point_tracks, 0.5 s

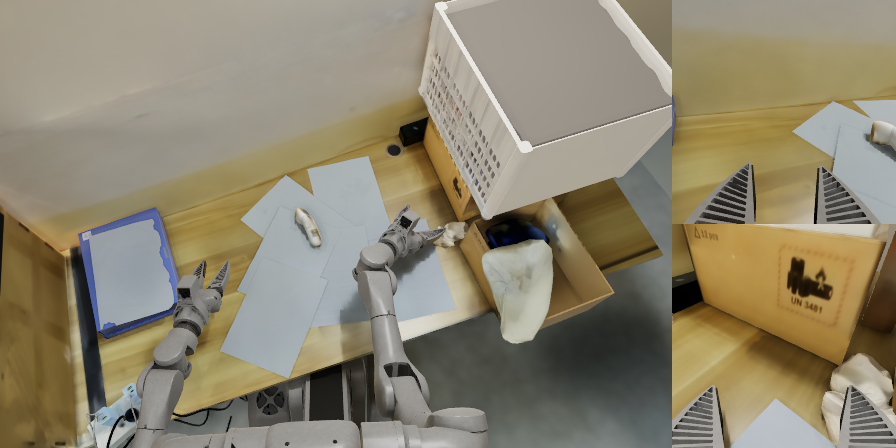R 269 -13 1541, 55 -35 76, 78 53 -32, 119. L -336 116 1417, 10 -57 82, 99 -2 -13, 59. Camera 1428, -2 -43 -90
0: (407.2, 234.2, 1.450)
1: (405.8, 207.7, 1.563)
2: (444.3, 232.1, 1.519)
10: (202.1, 295.1, 1.319)
11: (229.2, 265.5, 1.412)
12: (201.9, 265.8, 1.423)

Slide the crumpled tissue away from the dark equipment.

0: (391.0, 239.3, 1.449)
1: (390.3, 212.9, 1.564)
2: (428.7, 237.2, 1.519)
10: (225.3, 285.5, 1.335)
11: (252.9, 257.0, 1.424)
12: (226.1, 257.2, 1.440)
